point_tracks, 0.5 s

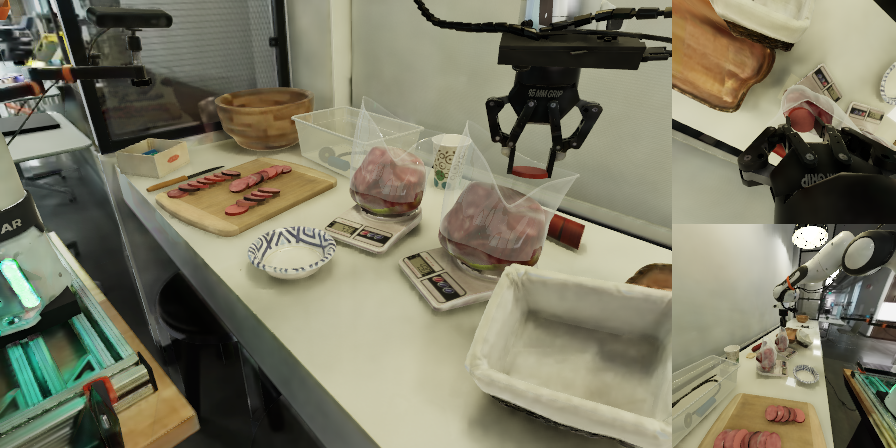R 271 -79 605, 2 90 43, -93 -15 34, 47. Camera 416, -3 -88 -47
0: (546.3, 77.7, 0.553)
1: (555.9, 170.1, 0.594)
2: (504.3, 165.1, 0.617)

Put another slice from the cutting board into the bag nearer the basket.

0: (544.8, 71.3, 0.549)
1: (558.6, 164.1, 0.592)
2: (498.3, 158.5, 0.618)
